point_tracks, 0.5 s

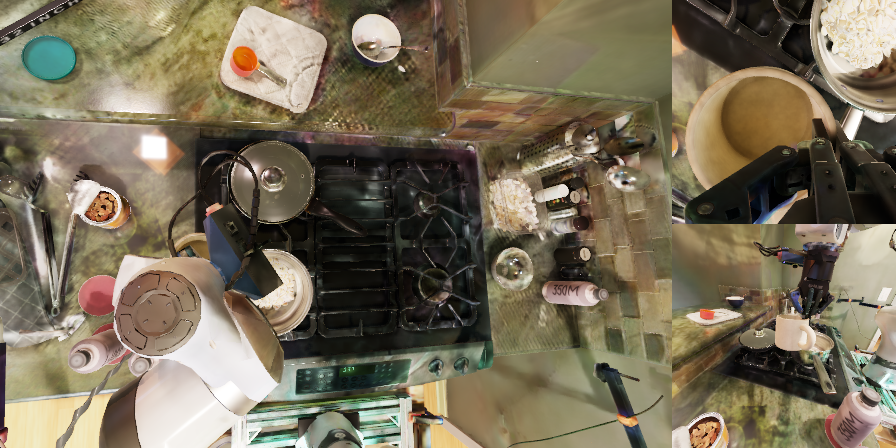R -219 98 635, -20 5 98, 54 84 6, 8. Camera 929, 23 -13 -96
0: (199.9, 287.8, 0.517)
1: (207.2, 272.8, 0.634)
2: (216.2, 286.1, 0.636)

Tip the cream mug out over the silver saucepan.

0: (261.9, 299.7, 0.518)
1: (234.9, 297.5, 0.617)
2: (238.6, 308.7, 0.616)
